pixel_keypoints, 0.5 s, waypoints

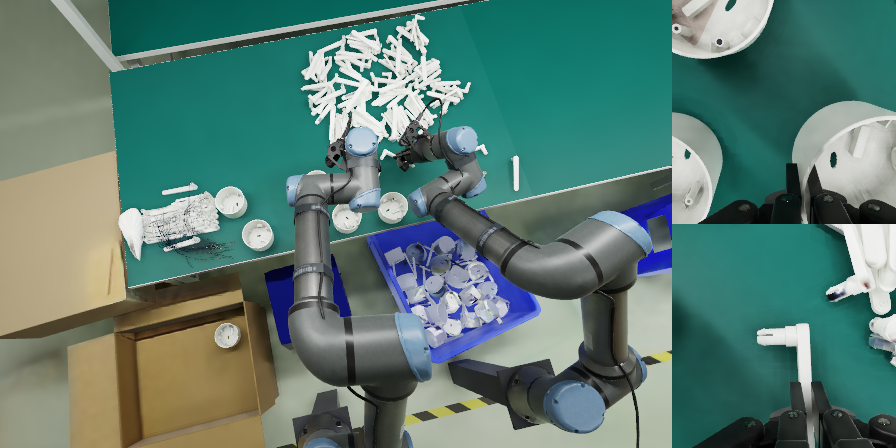R 207 -224 1304, -43 -2 90, 51 -83 23, 7. L 71 -129 1214, 3 21 98, 49 -85 16, 5. Camera 1231, 0 -27 -96

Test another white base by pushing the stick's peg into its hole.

R583395499560406500562399498 L532416543533428540527443538
